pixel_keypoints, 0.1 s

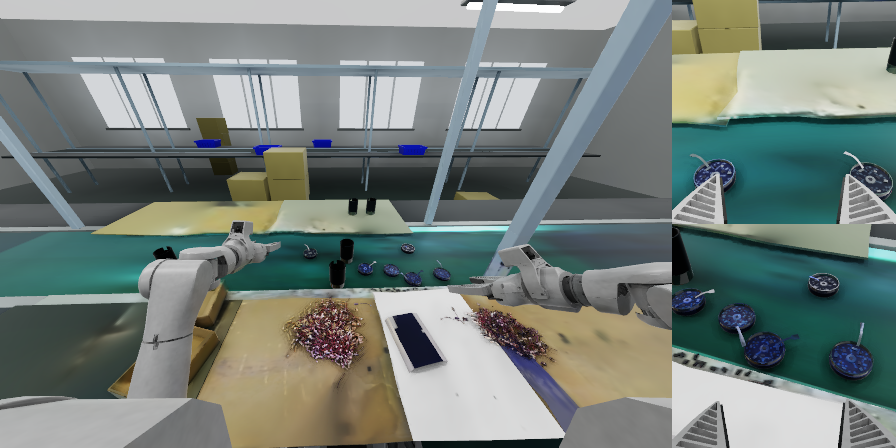R 399 189 588, -26 26 93, 93 -18 31, 86. L -267 78 722, 4 -4 100, 100 3 -4, 86. Base. Camera 573, 0 -87 -50

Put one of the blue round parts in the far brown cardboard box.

R668593500613598498639582503 L417538502447531501416529503
